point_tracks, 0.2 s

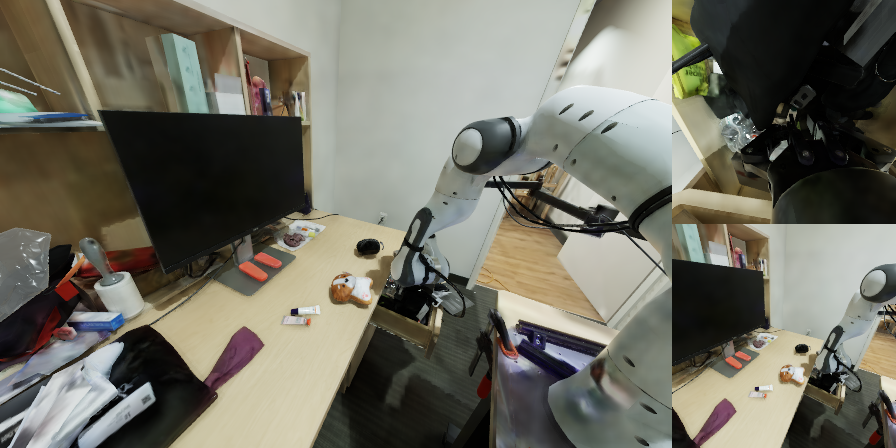R 264 307 925, -9 81 58, -47 48 -74, 28. Camera 520, 4 -89 -45
0: (405.7, 277.2, 0.856)
1: (399.3, 292.0, 0.943)
2: (396.4, 300.2, 0.907)

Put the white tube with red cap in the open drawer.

0: (406.0, 276.8, 0.856)
1: (399.6, 291.8, 0.943)
2: (396.7, 299.8, 0.908)
